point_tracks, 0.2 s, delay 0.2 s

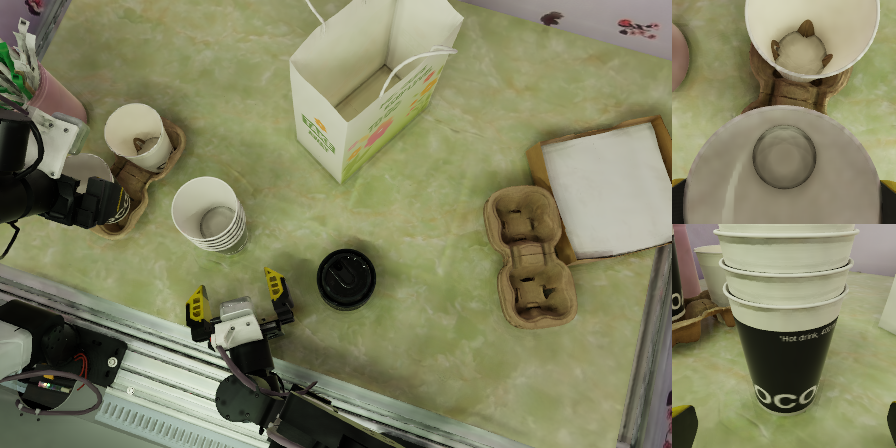R -149 88 819, -27 -90 34, 96 -27 4, 92. L -356 -58 772, 15 -19 97, 95 32 -8, 88. Camera 888, -1 -24 -97
0: (252.9, 363.6, 0.778)
1: (198.5, 293.7, 0.817)
2: (272.0, 273.0, 0.822)
10: (19.5, 194.6, 0.656)
11: (115.4, 194.5, 0.768)
12: (44.9, 170.4, 0.777)

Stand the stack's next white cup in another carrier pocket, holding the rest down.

0: (252.9, 363.6, 0.778)
1: (198.1, 293.9, 0.817)
2: (272.4, 272.9, 0.822)
10: (32.2, 199.6, 0.680)
11: (123.1, 196.7, 0.792)
12: (55.7, 173.8, 0.800)
